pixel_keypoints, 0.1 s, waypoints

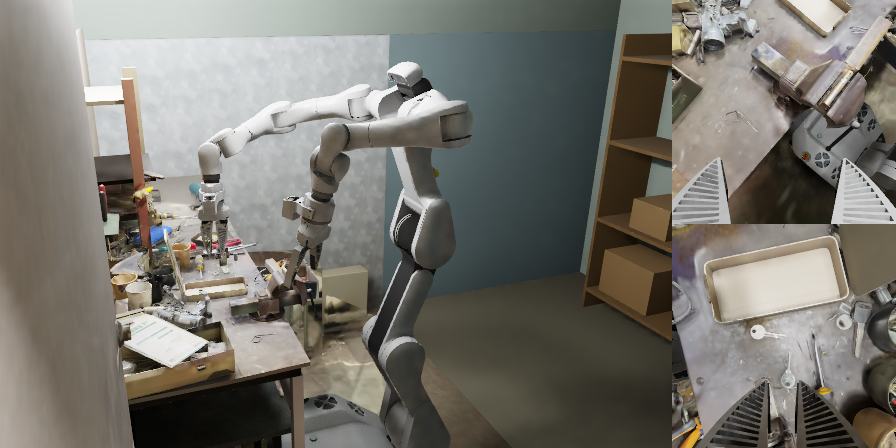R -402 96 2021, 1 97 23, -100 3 -8, 28. L -94 138 1642, -23 86 45, 49 -29 82, 119. Base. Camera 863, 0 -94 -34

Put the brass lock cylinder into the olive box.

R379493502389544501371545500 L475519500479561500451590500 B500500500
